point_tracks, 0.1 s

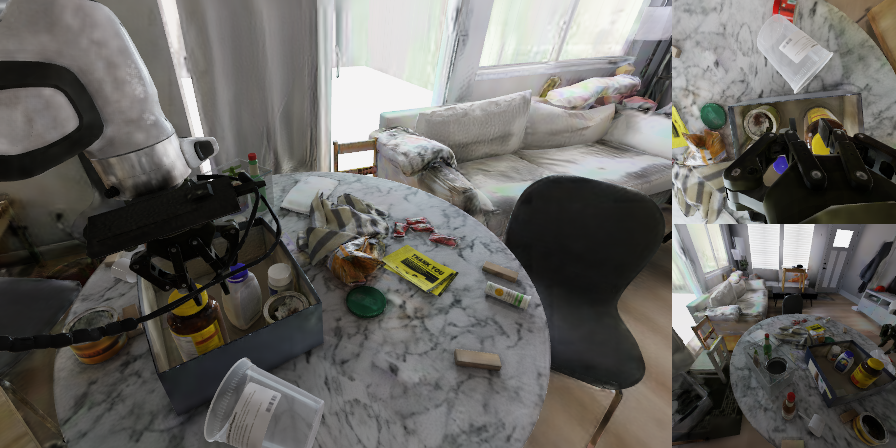R -177 94 465, 19 83 52, -91 35 -23, 36. Camera 551, 0 -82 -57
0: (173.3, 219.2, 0.402)
1: (230.4, 282.9, 0.471)
2: (191.3, 298.4, 0.458)

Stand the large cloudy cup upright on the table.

0: (133.2, 249.7, 0.358)
1: (210.5, 307.2, 0.432)
2: (169.3, 334.4, 0.412)
